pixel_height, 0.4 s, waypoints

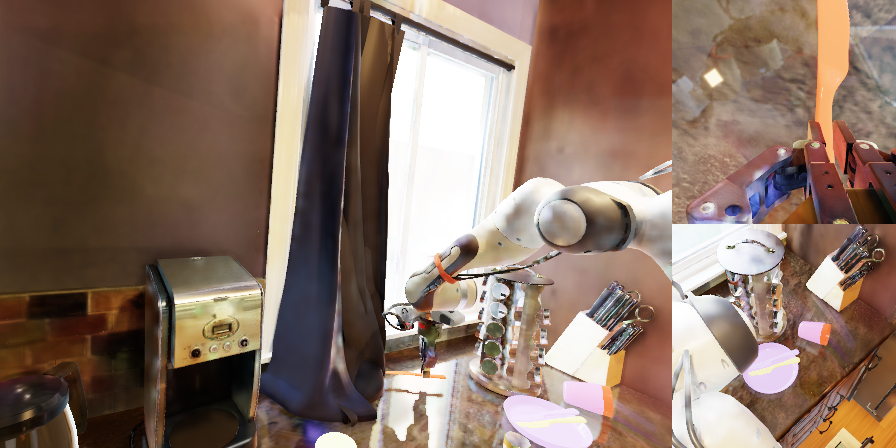R 303 499 901, 0 100 -2, 8 2 100, 14. Camera 538, 1 10 100, 100 -8 0

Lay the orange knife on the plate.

R427364063502500499486
